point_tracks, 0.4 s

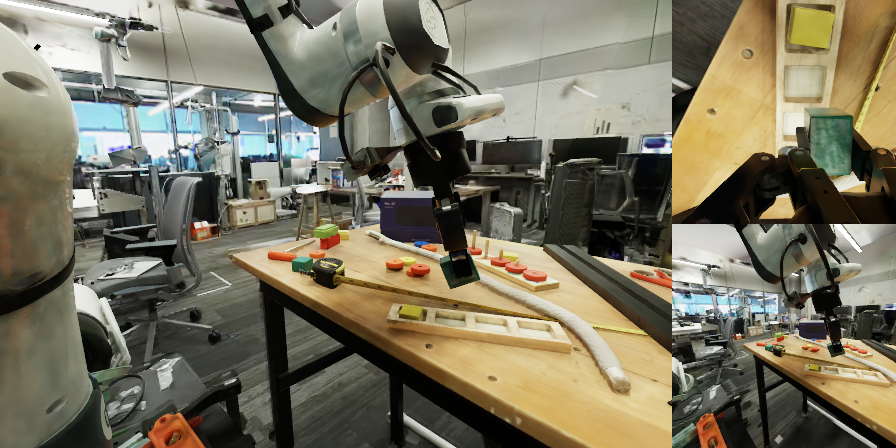R 164 54 440, 24 96 11, 31 -18 93, 28. Camera 232, -2 -98 -20
0: (441.1, 175.7, 0.427)
1: (460.9, 270.0, 0.418)
2: (459.4, 259.4, 0.462)

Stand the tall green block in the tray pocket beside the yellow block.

0: (428.2, 189.4, 0.424)
1: (449.5, 280.3, 0.429)
2: (449.5, 275.0, 0.447)
